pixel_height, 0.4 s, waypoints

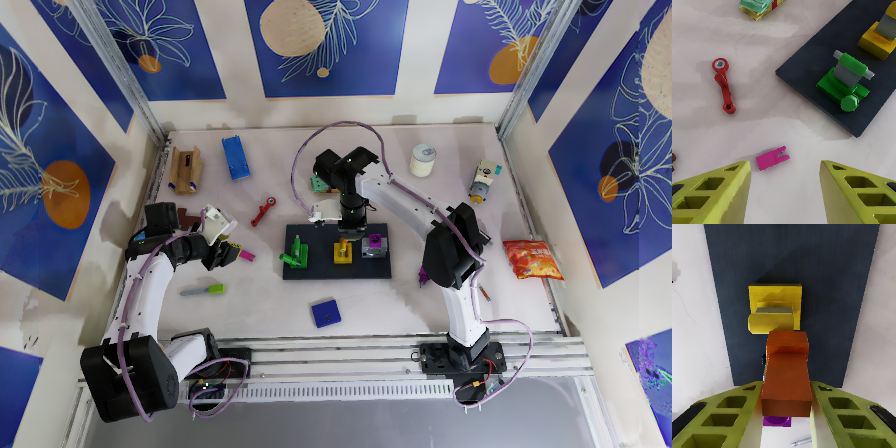R 24 815 462, 0 100 -1, 0 1 100, 24. L -273 805 424, 53 70 49, 68 0 -74, 41. Camera 949, -2 86 51, 100 2 0

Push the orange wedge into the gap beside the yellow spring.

R352236111502499495476 L232242144500500500501
